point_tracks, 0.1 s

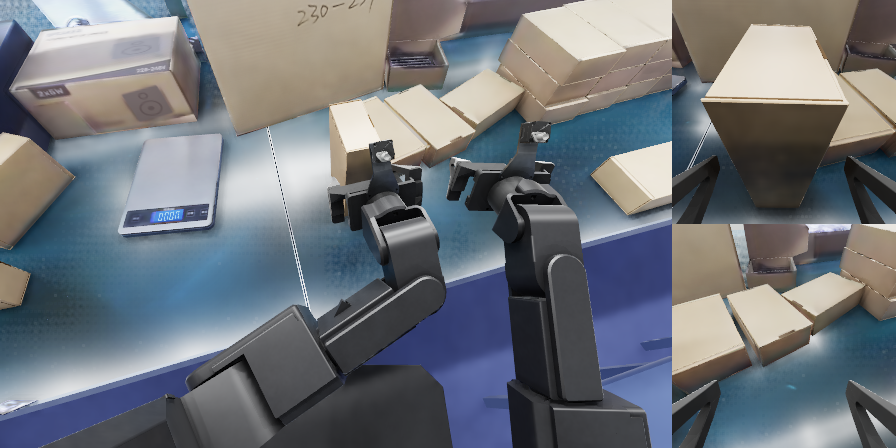R 250 -101 506, -1 -62 78, 100 1 3, 99. L 48 -79 505, -23 -61 75, 97 -23 10, 99. Base. Camera 517, 0 -50 -87
0: (517.9, 205.0, 0.412)
1: (448.5, 164.0, 0.505)
2: (517.7, 165.3, 0.508)
10: (390.3, 220.0, 0.415)
11: (397.6, 169.6, 0.511)
12: (330.2, 184.8, 0.499)
base: (0.000, 0.000, 0.000)

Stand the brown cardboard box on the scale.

0: (517.9, 205.0, 0.412)
1: (448.4, 164.0, 0.505)
2: (517.7, 165.3, 0.508)
10: (387.8, 213.4, 0.426)
11: (395.5, 165.3, 0.523)
12: (329.5, 179.7, 0.510)
